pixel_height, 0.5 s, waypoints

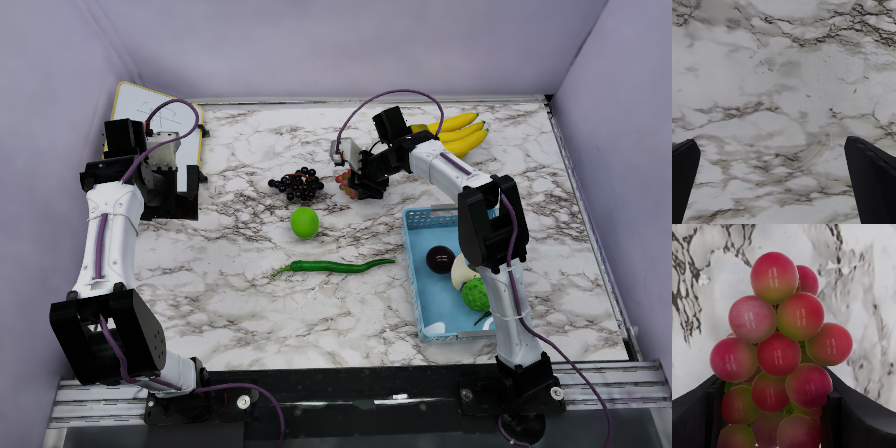R 63 936 632, -62 77 15, 7 -14 99, 47. L -321 791 469, 1 89 46, 100 -1 0, 89. Camera 964, 0 87 49, 100 0 0

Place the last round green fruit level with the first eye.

R360187027499500500535 L172213173500500500501
